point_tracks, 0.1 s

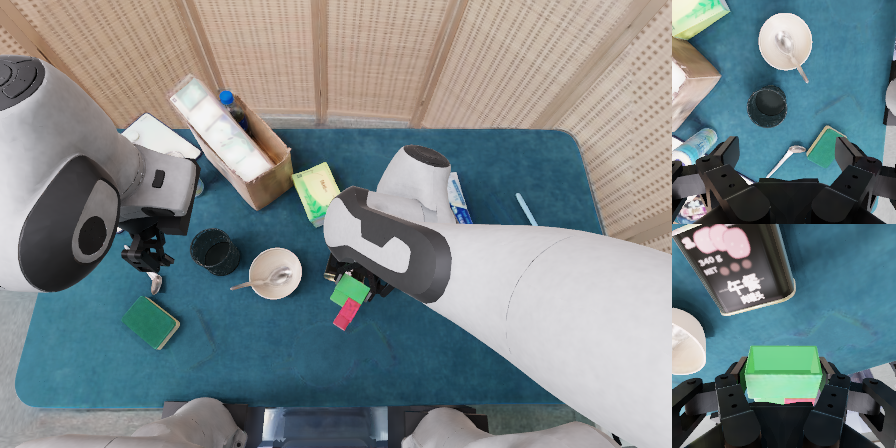R 37 126 731, -28 68 68, 85 50 -15, 57. L -255 12 564, -3 35 94, -6 94 -35, 85. Camera 855, 2 -36 -93
0: (375.0, 248.8, 0.650)
1: (337.9, 276.5, 0.737)
2: (370.7, 296.6, 0.725)
10: (135.0, 200.5, 0.452)
11: (165.4, 264.8, 0.546)
12: (179.8, 201.3, 0.583)

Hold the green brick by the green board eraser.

0: (364.9, 237.6, 0.635)
1: (332.1, 262.2, 0.727)
2: (342.7, 277.3, 0.716)
10: (139.5, 202.2, 0.457)
11: (174.0, 254.9, 0.557)
12: (183.2, 212.3, 0.582)
